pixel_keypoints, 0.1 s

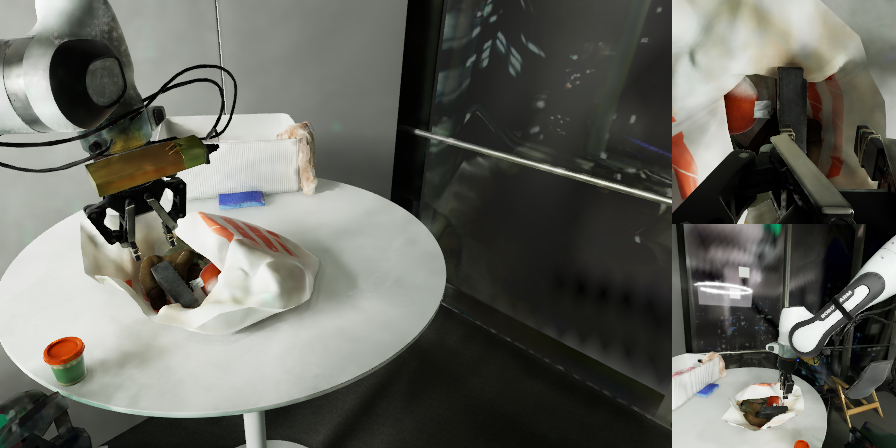R -280 34 700, 5 84 54, -79 36 -49, 50. Camera 516, 3 -89 -46

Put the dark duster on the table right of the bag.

R298426506342515507301542510
